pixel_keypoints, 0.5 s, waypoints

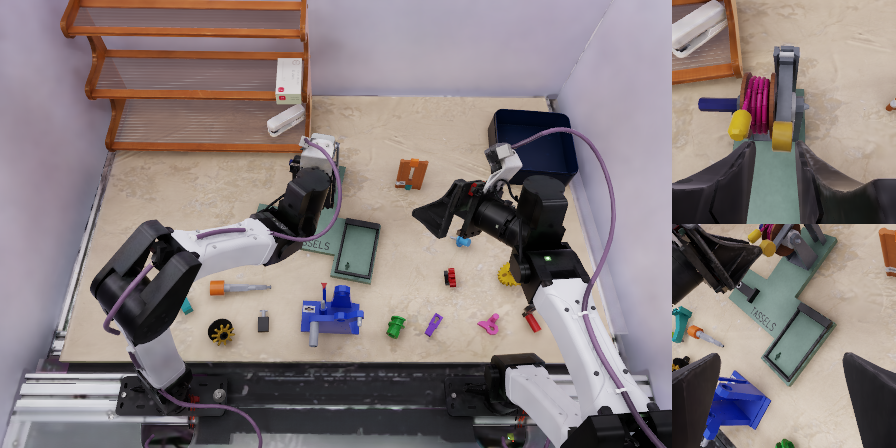R 179 -30 860, -64 -47 61, 74 -15 66, 90. L -34 -98 993, 16 -67 72, 99 16 -7, 31. Camera 966, 1 -48 -88

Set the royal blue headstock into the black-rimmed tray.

R656525500580481500617470499 L472494491497441493470434494
